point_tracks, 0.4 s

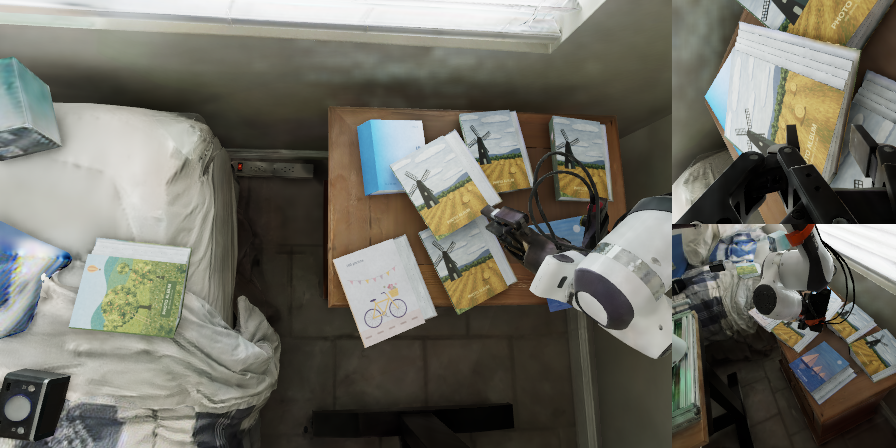R 292 -9 852, -47 -48 74, 42 62 66, 43. Camera 876, 8 -16 -98
0: (542.0, 252.6, 0.763)
1: (487.4, 208.5, 0.831)
2: (494.0, 229.3, 0.873)

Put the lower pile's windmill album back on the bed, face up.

0: (519.1, 261.3, 0.816)
1: (481.1, 202.6, 0.854)
2: (479.9, 227.9, 0.923)
